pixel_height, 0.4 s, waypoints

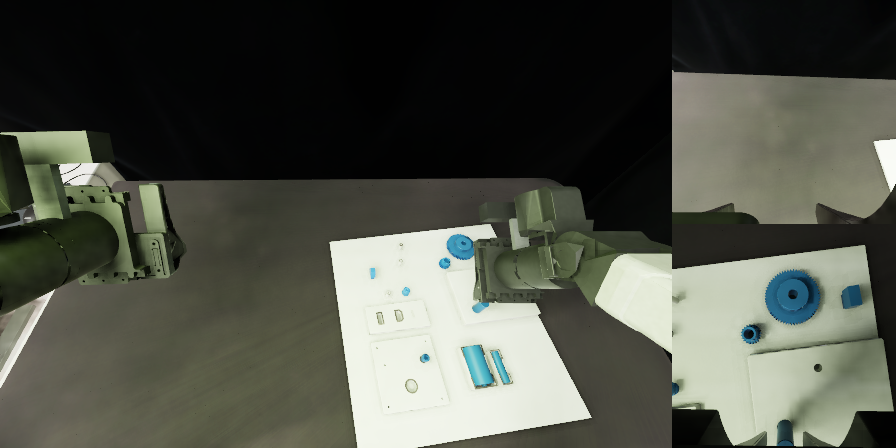R 271 498 178, 1 93 37, 100 -1 -1, 31. L -242 330 180, -3 67 74, 100 0 4, 72. Camera 564, 0 83 56, 100 0 0

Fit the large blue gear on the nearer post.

R481306042495499500502 L152252234500500500500
